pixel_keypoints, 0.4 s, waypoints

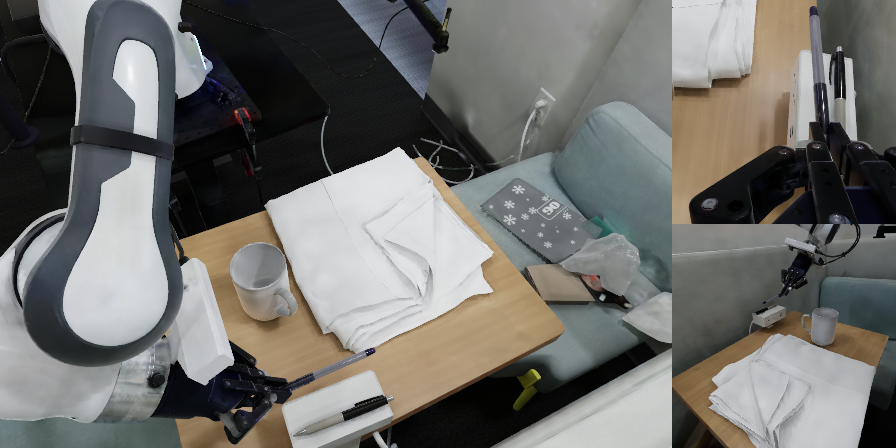R -72 207 554, 67 33 66, 41 58 -70, 11. Camera 717, 0 -61 -79

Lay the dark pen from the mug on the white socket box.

R368778551448768534452789550
